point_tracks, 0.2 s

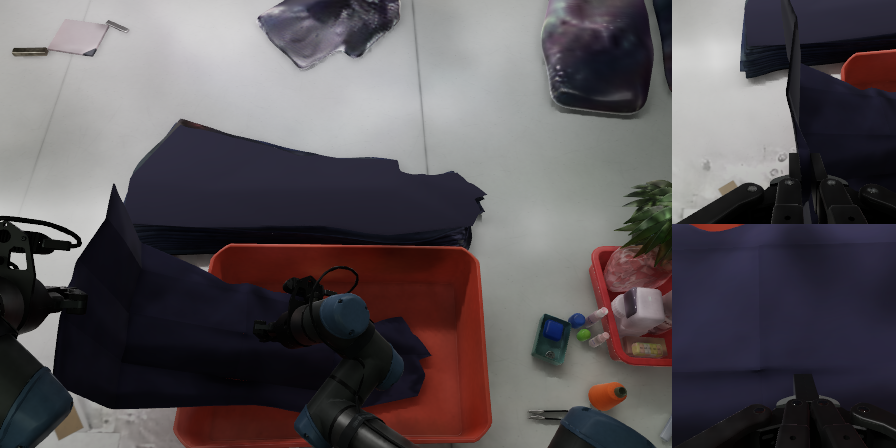R -153 242 1111, -57 28 77, 82 29 49, 0. L -399 104 762, -4 4 100, 99 10 4, 9. Camera 1277, 0 -47 -88
0: (292.9, 329.6, 1.019)
1: (260.6, 335.8, 1.106)
2: (269.0, 337.6, 1.116)
10: (18.5, 303.7, 0.642)
11: (75.0, 295.5, 0.763)
12: (55.0, 293.6, 0.761)

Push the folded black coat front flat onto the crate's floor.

0: (292.1, 330.0, 1.021)
1: (260.1, 336.1, 1.109)
2: (268.3, 337.8, 1.119)
10: (18.4, 303.7, 0.642)
11: (71.7, 295.2, 0.762)
12: (57.9, 293.9, 0.762)
